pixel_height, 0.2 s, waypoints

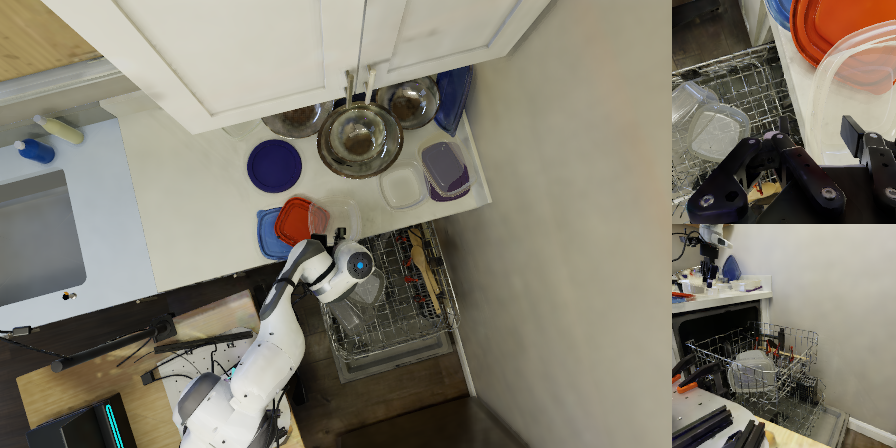R 3 1358 47, -17 97 17, 2 -17 99, 52. Camera 1425, 0 100 9, 100 0 0

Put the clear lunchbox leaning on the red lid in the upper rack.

R336246057502496500501
